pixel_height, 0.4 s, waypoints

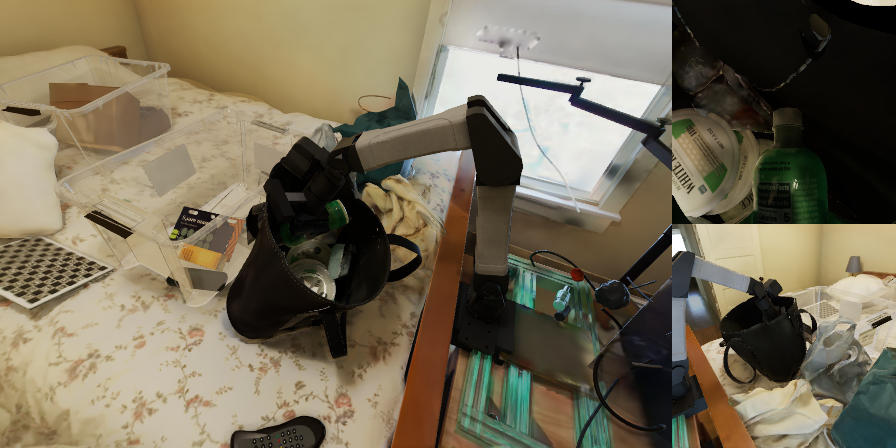R -41 510 609, -47 87 14, -44 -37 82, 58. Camera 677, 4 63 77, 100 -6 0

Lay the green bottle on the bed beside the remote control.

R307222226504480512459
